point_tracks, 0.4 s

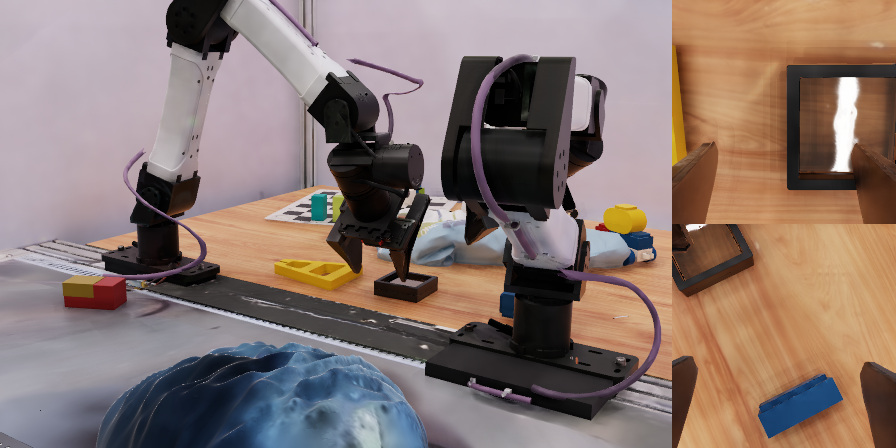R 215 3 1070, -39 34 86, 87 -17 46, 86. L 65 59 1163, 34 62 70, 85 12 -52, 72. Camera 365, 0 -97 -23
0: (554.5, 192.3, 0.967)
1: (466.3, 232.8, 1.046)
2: (528.6, 219.4, 1.095)
10: (354.5, 212.2, 1.078)
11: (409.8, 269.9, 1.139)
12: (353.9, 260.3, 1.187)

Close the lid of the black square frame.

0: (560.4, 198.9, 0.948)
1: (473.7, 238.9, 1.033)
2: (542.7, 231.3, 1.073)
10: (372.3, 202.5, 1.062)
11: (434.1, 257.7, 1.122)
12: (367.6, 248.2, 1.177)
